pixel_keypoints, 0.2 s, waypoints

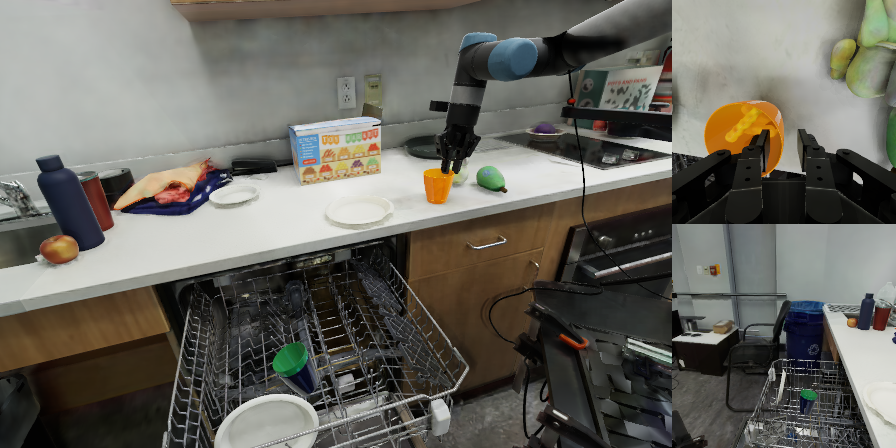R 304 -152 867, -8 91 40, 93 -7 36, 26. Camera 366, -7 -89 -45

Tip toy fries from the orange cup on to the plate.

R624347501605417500621417503
